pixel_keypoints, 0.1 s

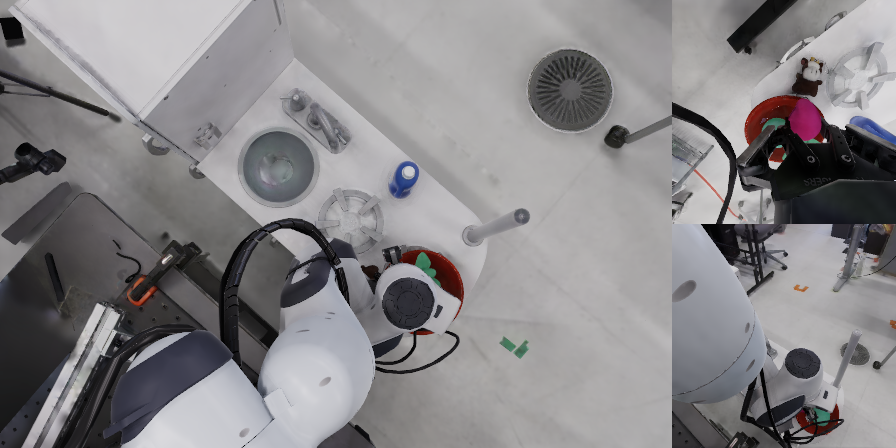R 119 107 1190, 7 1 100, -26 -96 2, 50. Camera 1289, 0 -7 -100

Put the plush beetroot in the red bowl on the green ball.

R569591506570592506565570505
